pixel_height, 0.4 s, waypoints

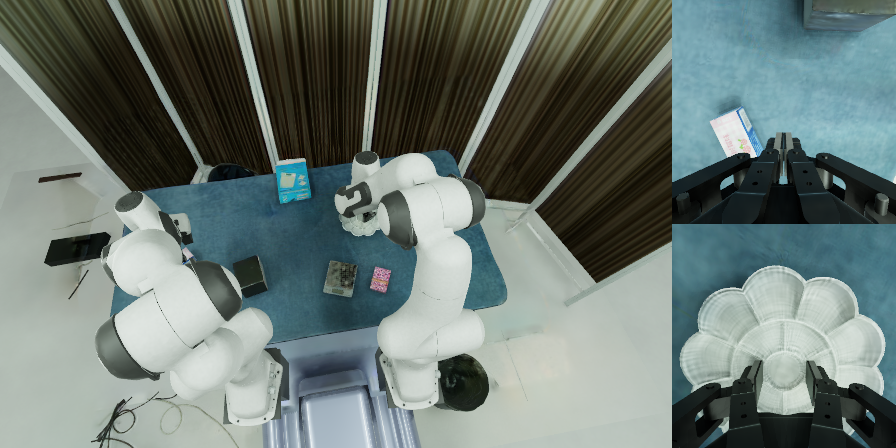R 84 1171 710, 1 100 -2, 54 -2 -84, 37. L -513 1041 473, 0 100 -1, 38 -1 -92, 1. Camera 1233, -1 87 50, 100 1 0

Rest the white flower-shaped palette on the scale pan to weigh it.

R346254079502503501463 L182258192500500500499
